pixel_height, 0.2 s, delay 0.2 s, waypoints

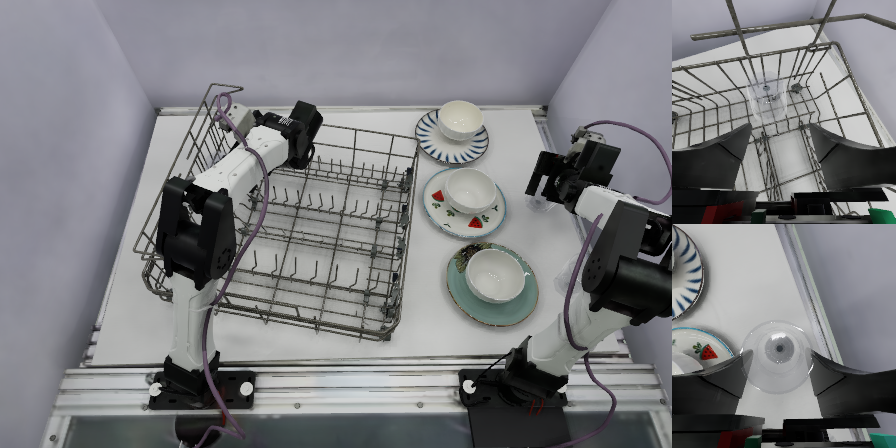R 512 782 551, 23 65 73, 95 1 -30, 81. L -203 705 572, -77 46 45, 44 -13 89, 88. Camera 856, 0 87 50, 100 0 0

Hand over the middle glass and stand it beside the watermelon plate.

R547193060498499500507 L238166148495494516501
